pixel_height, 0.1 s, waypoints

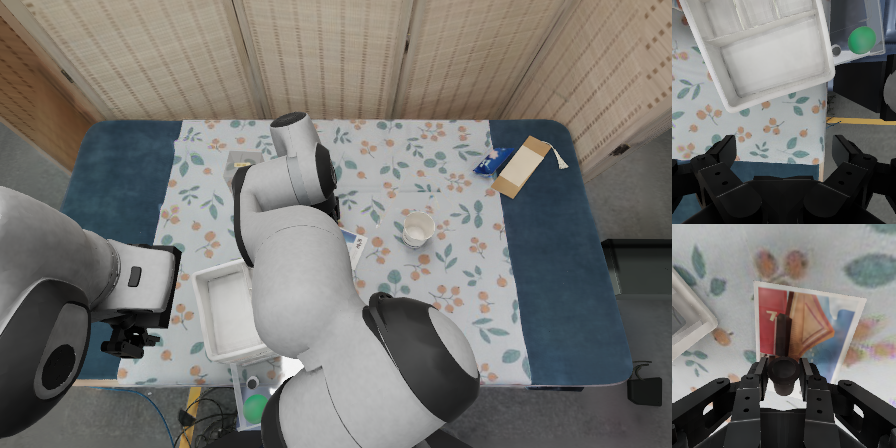R -18 824 306, 23 90 -36, 33 28 90, 27. L -273 546 93, -3 100 0, -1 0 -100, 85. Camera 864, -1 92 38, 100 1 0

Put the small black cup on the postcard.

R331236033502497501473
